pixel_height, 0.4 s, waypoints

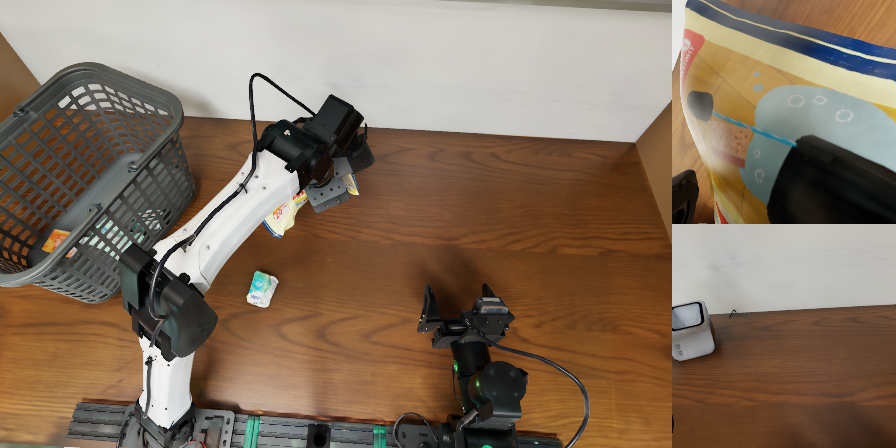R 215 662 227, -4 8 100, 100 8 4, 98. L -23 626 440, 5 87 49, 44 42 -79, 81. Camera 847, 1 88 48, 100 -1 0

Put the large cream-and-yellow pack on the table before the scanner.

R456291185 L375208113498530498490
